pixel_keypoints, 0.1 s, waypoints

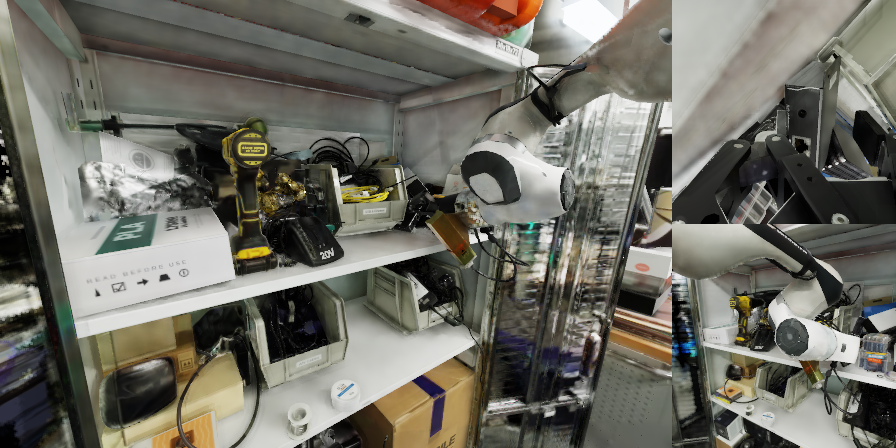R 207 -17 727, -47 10 88, -67 -68 -28, 50. Camera 490, 1 -98 -21

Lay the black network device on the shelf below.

R609482531578501522568483532
